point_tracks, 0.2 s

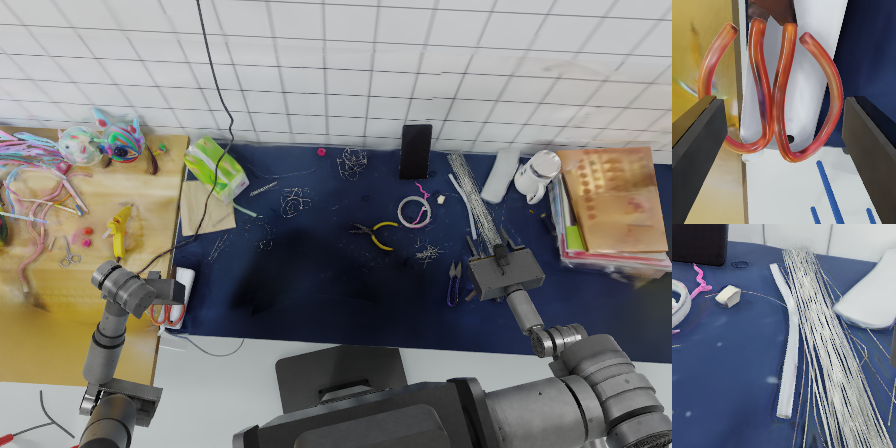R 376 34 1242, -21 -74 64, 97 -23 5, 80. L -416 182 1188, 1 30 95, 100 1 -1, 43. Camera 1287, 0 -30 -95
0: (505.9, 276.1, 1.166)
1: (466.6, 241.9, 1.240)
2: (504.7, 232.8, 1.244)
10: (144.1, 291.5, 1.073)
11: (176.0, 300.1, 1.188)
12: (150.0, 299.7, 1.188)

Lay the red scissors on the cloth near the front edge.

0: (505.4, 276.0, 1.164)
1: (466.0, 241.8, 1.238)
2: (504.2, 232.6, 1.243)
10: (144.6, 294.4, 1.084)
11: (174.1, 303.0, 1.198)
12: (152.1, 302.6, 1.199)
